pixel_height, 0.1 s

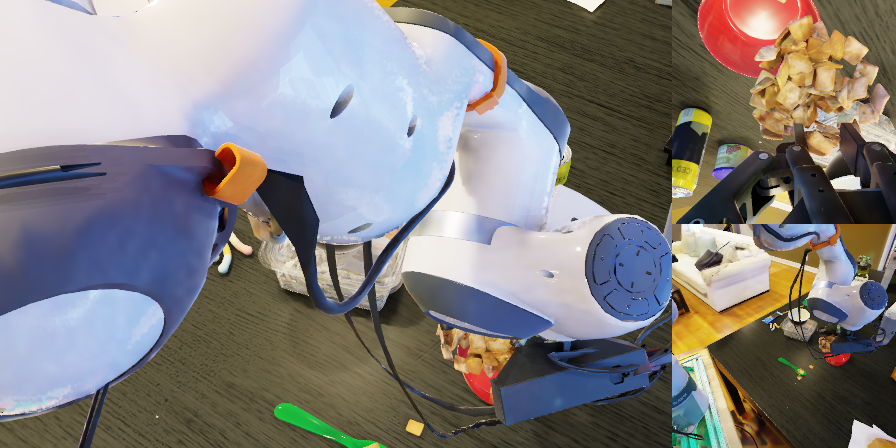R 149 699 547, -12 82 56, -96 5 -29, 30. Camera 862, 0 73 69, 100 0 0

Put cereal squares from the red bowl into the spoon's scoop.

R503301140487487489470
